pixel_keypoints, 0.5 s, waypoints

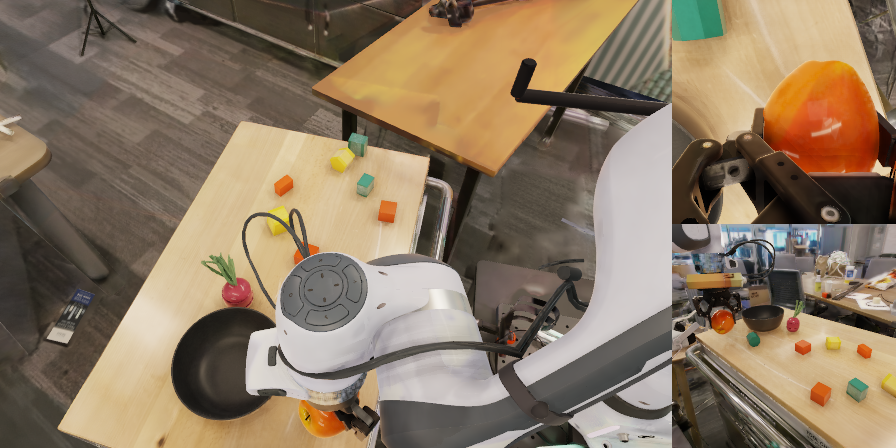R -8 253 631, 0 58 82, 73 56 -40, 72. Camera 722, 0 -59 -81

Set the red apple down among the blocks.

R500499667489550628512579656
